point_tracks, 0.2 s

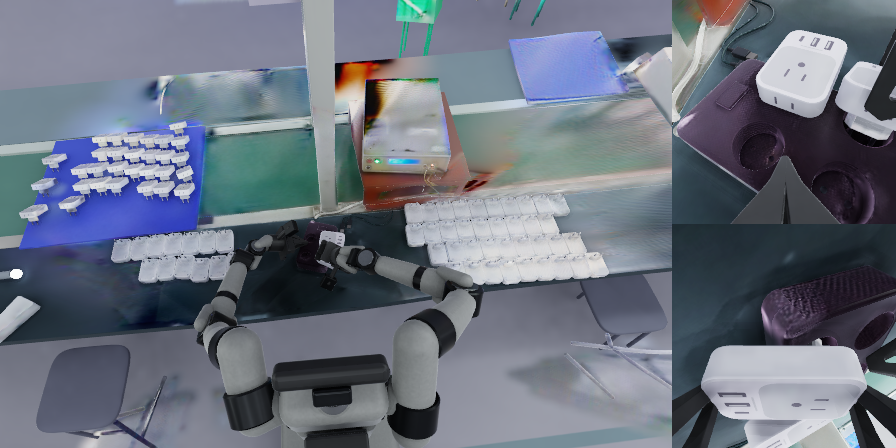R -17 113 1349, -30 11 95, -88 -43 -23, 82. L -109 67 1386, 84 3 54, 28 82 -50, 0. Camera 1255, -2 -54 -84
0: (342.0, 256.4, 1.235)
1: (344.0, 263.7, 1.360)
2: (317.5, 251.4, 1.337)
10: (272.6, 243.0, 1.321)
11: (305.4, 245.7, 1.381)
12: (304.0, 240.8, 1.391)

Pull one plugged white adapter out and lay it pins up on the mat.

0: (342.0, 255.0, 1.226)
1: (338.7, 260.0, 1.347)
2: (322.8, 252.7, 1.333)
10: (272.7, 244.2, 1.324)
11: (305.3, 246.9, 1.384)
12: (303.9, 242.1, 1.394)
